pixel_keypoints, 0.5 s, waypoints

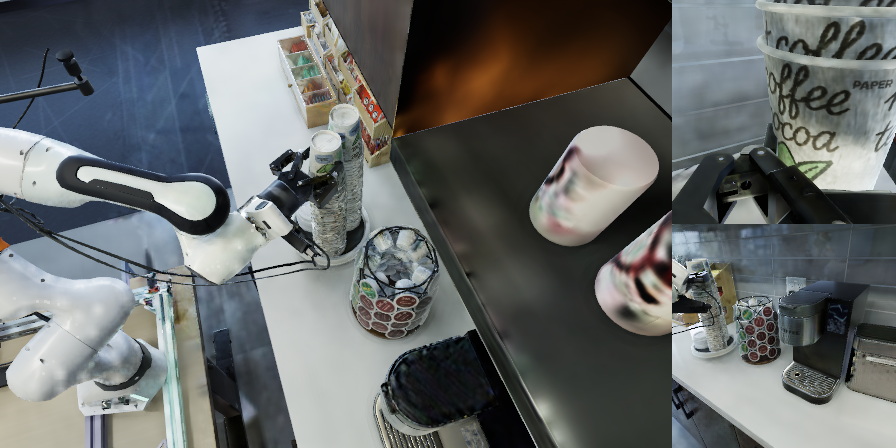R -19 -139 873, 66 -68 31, -74 -57 35, 69. Camera 1054, -1 -52 -86

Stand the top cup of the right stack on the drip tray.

R445404384507361390475328392
